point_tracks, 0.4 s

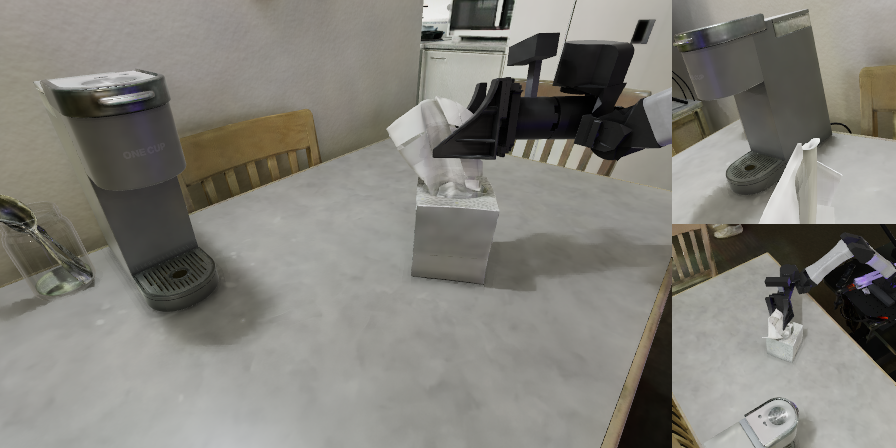R 149 -106 505, -100 -2 9, 9 -30 95, 41. Camera 360, -4 -85 -52
0: (525.2, 150.9, 0.494)
1: (442.8, 153.6, 0.477)
2: (435.1, 149.3, 0.534)

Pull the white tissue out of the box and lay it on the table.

0: (547.3, 109.6, 0.461)
1: (460.3, 109.3, 0.443)
2: (450.1, 107.6, 0.497)
